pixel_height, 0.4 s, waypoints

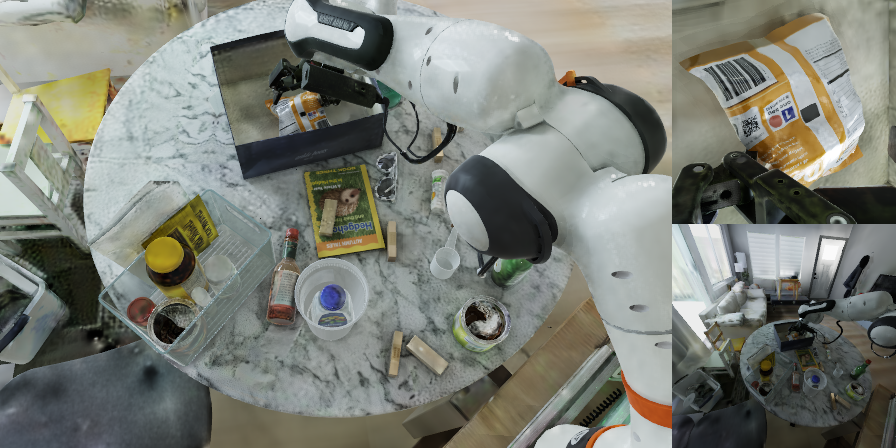R -65 777 664, -44 90 -5, -89 -44 -10, 88. Camera 848, 2 89 45, 100 -3 0

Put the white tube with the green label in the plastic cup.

R326080157499499498501
